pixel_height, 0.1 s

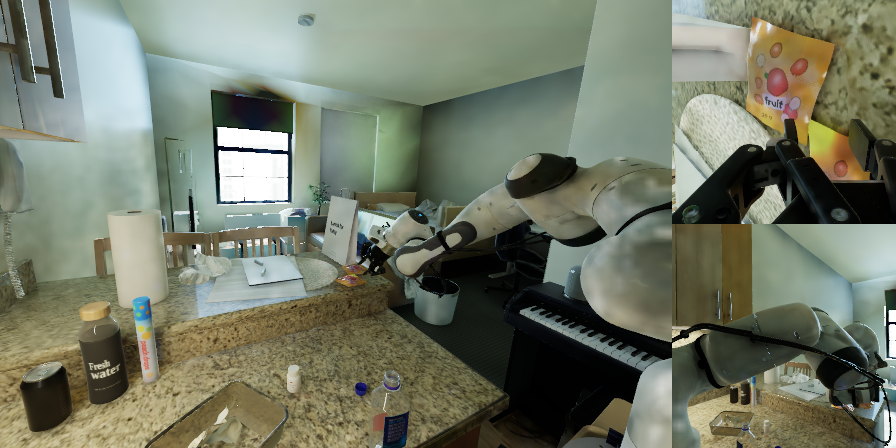R 122 380 1032, -41 72 56, 42 69 -58, 44. Camera 540, 1 19 98, 100 -3 0

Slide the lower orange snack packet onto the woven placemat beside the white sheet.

R362272142501501500500
